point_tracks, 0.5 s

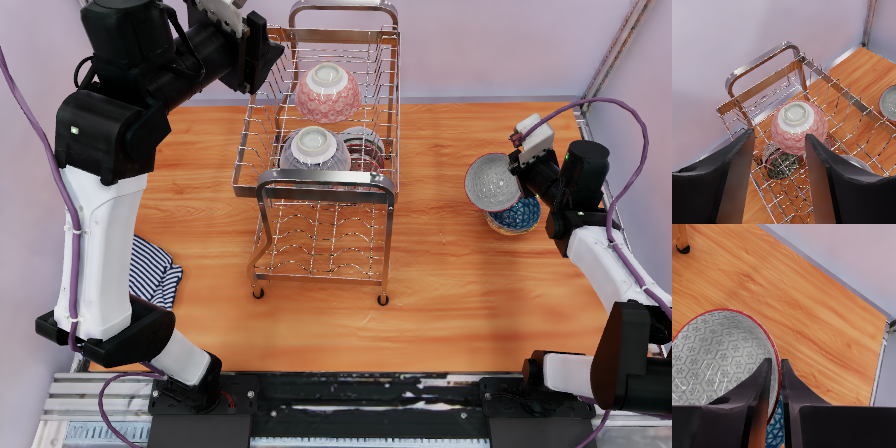R 347 -119 945, -28 -61 74, 83 -55 -13, 6. L -90 -234 616, 59 -64 50, 78 61 -14, 42. Camera 962, -3 -51 -86
0: (554.2, 197.4, 0.856)
1: (510.2, 165.9, 0.947)
2: (521.8, 158.4, 0.944)
10: (194.2, 85.1, 0.556)
11: (283.3, 51.4, 0.611)
12: (245.5, 23.9, 0.620)

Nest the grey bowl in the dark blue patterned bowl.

0: (583.1, 197.4, 0.851)
1: (536.0, 168.9, 0.946)
2: (545.1, 166.7, 0.950)
10: (194.2, 85.0, 0.556)
11: (283.2, 51.3, 0.611)
12: (245.8, 24.0, 0.620)
